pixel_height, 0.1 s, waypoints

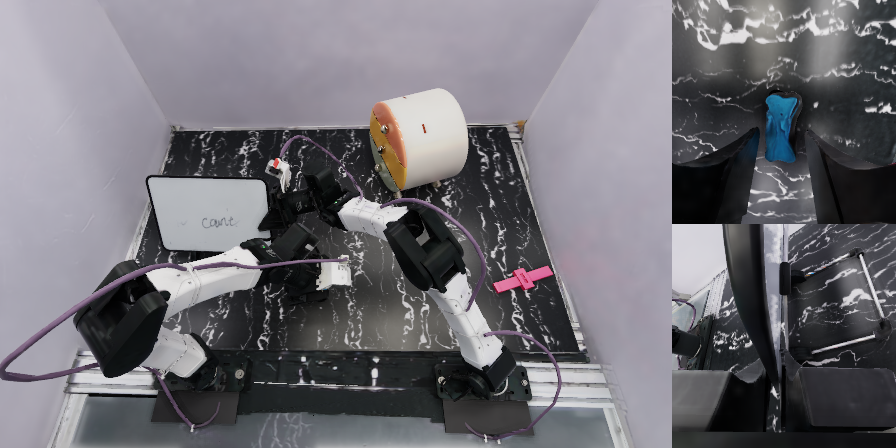R -197 764 446, -97 22 -8, 5 55 83, 4. L -74 830 296, 49 87 4, 2 4 -100, 47. Camera 865, -2 87 50, 100 2 0

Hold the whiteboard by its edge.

R264225098499498499496 L311296025495502501501
